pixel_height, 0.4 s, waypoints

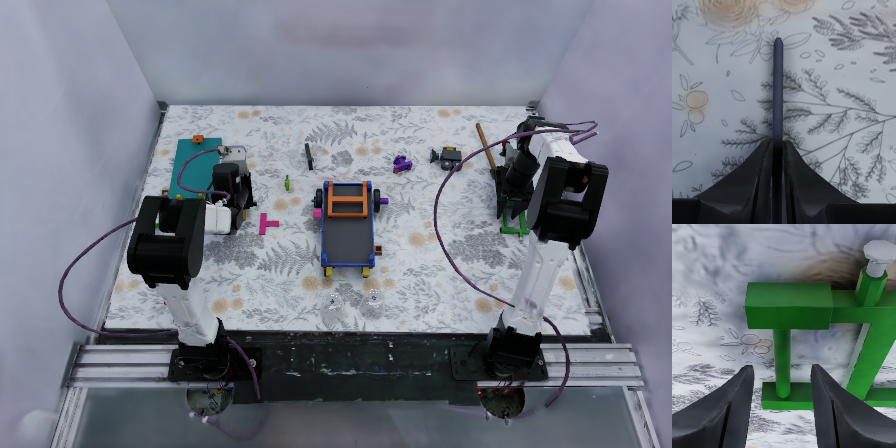R 430 916 569, -1 100 -3, 99 0 -11, 32. L -253 914 638, -4 52 85, 100 0 4, 5. Camera 937, -1 86 50, 100 1 0

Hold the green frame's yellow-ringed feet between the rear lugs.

R505212016502500500501 L244191023500500500495
